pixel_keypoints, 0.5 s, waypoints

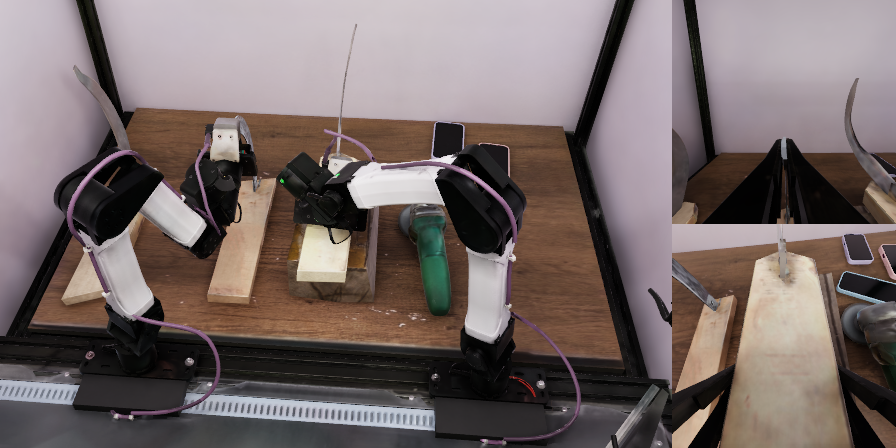R -7 -28 1325, 3 -1 100, 99 13 -3, 84. L -192 -183 1293, 7 -87 48, 100 5 -6, 3. Camera 1045, 0 -71 -70

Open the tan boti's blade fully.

R493489516484482515516489513 L390452498414377504385375504
